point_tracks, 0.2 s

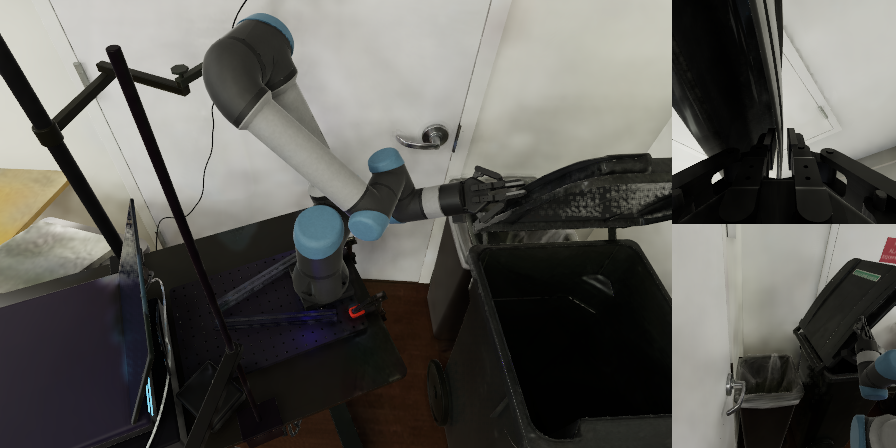R 378 -73 912, 85 -13 -52, -5 -98 17, 12. Camera 1014, 0 -66 -75
0: (459.1, 198.2, 0.975)
1: (516.6, 196.5, 0.910)
2: (514.9, 181.8, 0.915)

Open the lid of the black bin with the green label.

0: (458.1, 193.2, 0.981)
1: (515.0, 189.5, 0.916)
2: (513.0, 175.1, 0.923)
